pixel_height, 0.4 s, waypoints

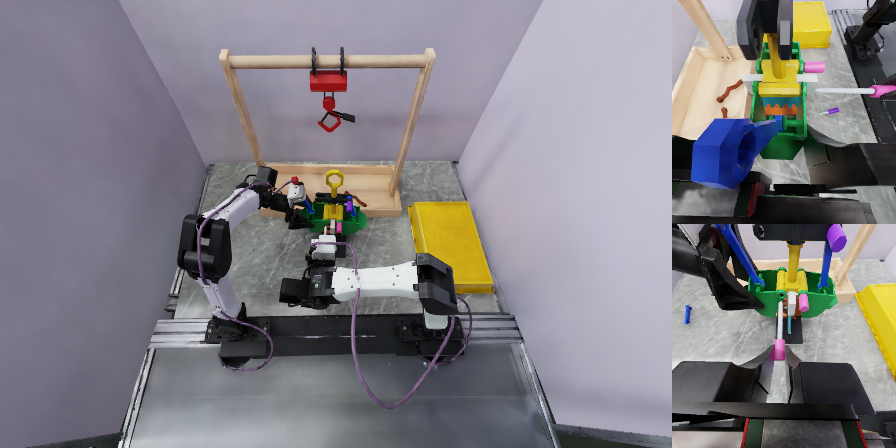R -37 770 370, 4 27 96, 100 2 -5, 16. L -82 798 526, 94 33 -4, -5 1 -100, 70. Camera 968, 0 85 53, 100 0 0

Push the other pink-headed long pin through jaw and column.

R323251199500500501484 L312216169500500500458
